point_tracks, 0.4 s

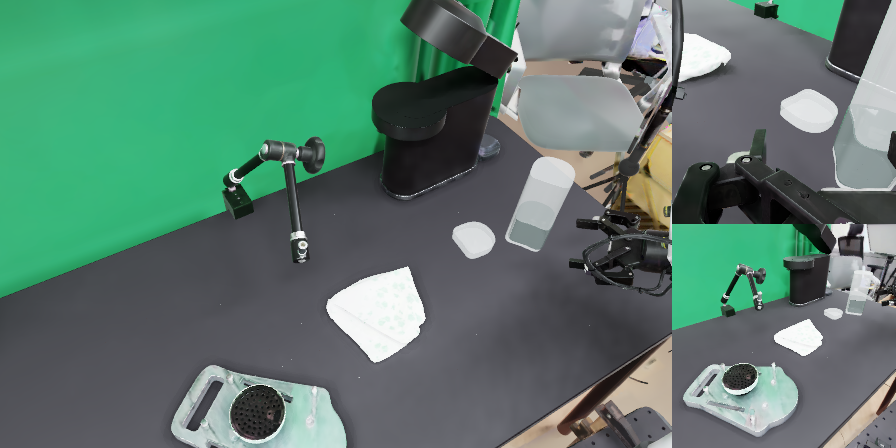R 441 34 969, -87 -10 48, 37 -78 50, 84. Camera 871, 0 -65 -76
0: (646.9, 250.3, 0.912)
1: (568.3, 265.2, 0.943)
2: (576.1, 220.5, 0.996)

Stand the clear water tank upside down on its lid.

0: (643.1, 244.8, 0.962)
1: (568.9, 245.8, 0.978)
2: (580.3, 207.6, 1.035)
